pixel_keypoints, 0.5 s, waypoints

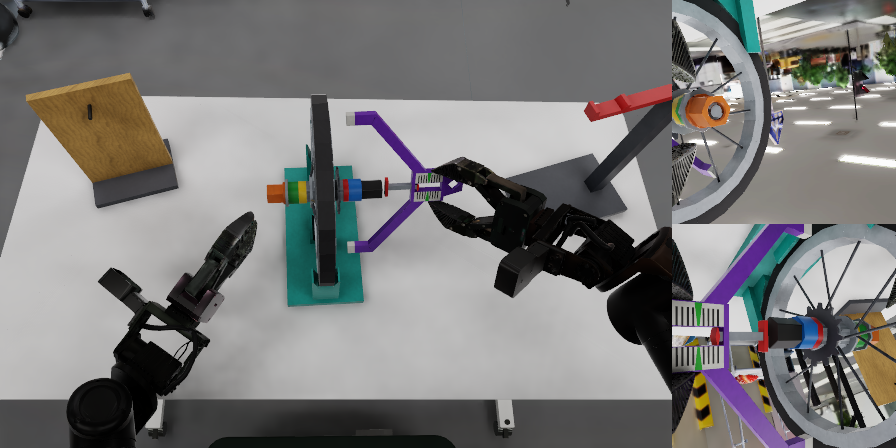R 152 -60 802, -75 -39 54, -2 -80 -60, 54. L -125 -5 781, 56 -81 21, 4 -22 -97, 47. Camera 861, 3 -42 -90

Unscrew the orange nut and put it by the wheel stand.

R657488500587458485588432516 L370593500415486497421503503
